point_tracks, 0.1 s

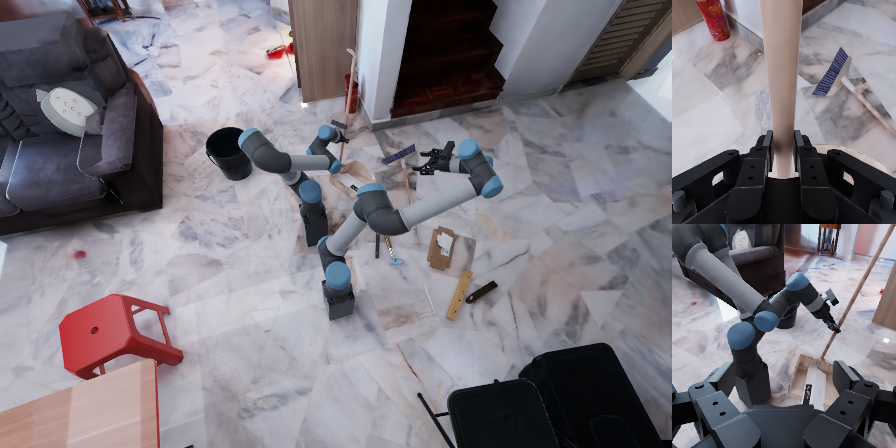R 358 -276 1440, -77 -18 61, 51 -74 43, 85. L 41 -503 1960, 34 -10 94, 87 42 -27, 17. Camera 1945, 0 -50 -86
0: (444.5, 162.8, 1.367)
1: (412.9, 168.9, 1.418)
2: (422.6, 153.2, 1.463)
10: (336.2, 136.7, 1.848)
11: (345.6, 140.6, 1.955)
12: (340.3, 138.5, 1.965)

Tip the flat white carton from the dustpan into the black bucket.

10: (320.4, 133.8, 1.847)
11: (324.6, 134.8, 1.963)
12: (321.3, 134.5, 1.964)
